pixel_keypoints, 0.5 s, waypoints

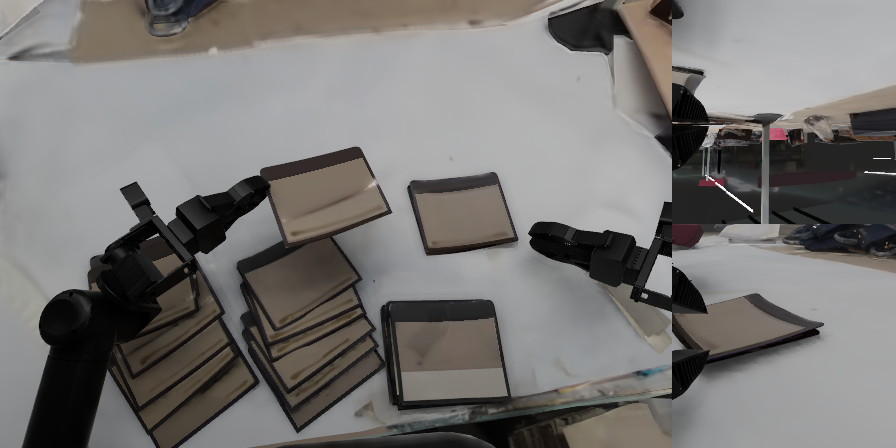R 370 23 729, -71 -29 65, 40 59 70, 29. L -127 -64 674, 71 -56 43, 12 -50 -86, 2. Camera 720, 0 -45 -89

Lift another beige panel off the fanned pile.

R775552502699506498700530503 L380497490439432492439441486
